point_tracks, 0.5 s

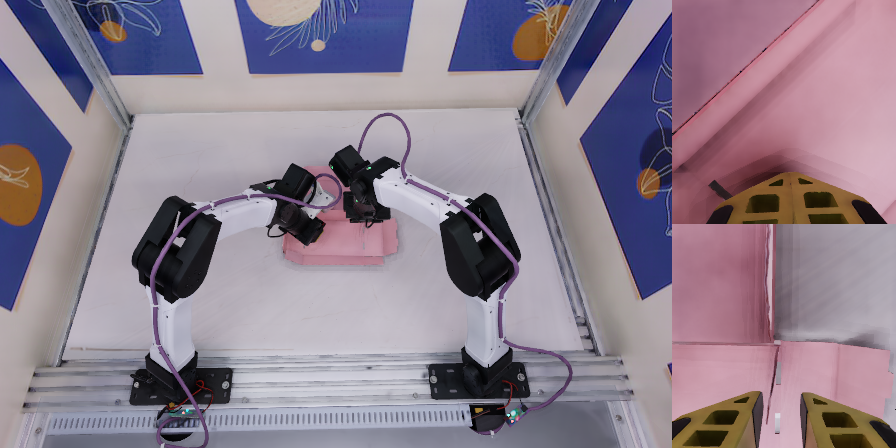R 70 -20 1044, 4 23 97, 100 -2 -3, 22. L -52 23 1079, 38 29 88, 72 51 -47, 0. Camera 955, 0 -51 -86
0: (367.1, 201.5, 0.927)
1: (356.8, 215.6, 1.045)
2: (374.3, 215.2, 1.044)
10: (292.2, 218.6, 0.973)
11: (317.7, 235.4, 1.074)
12: (312.0, 231.2, 1.084)

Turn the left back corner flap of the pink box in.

0: (365.8, 204.8, 0.920)
1: (354.4, 217.3, 1.038)
2: (372.4, 217.5, 1.037)
10: (290.9, 221.6, 0.976)
11: (315.1, 239.6, 1.077)
12: (309.4, 235.5, 1.086)
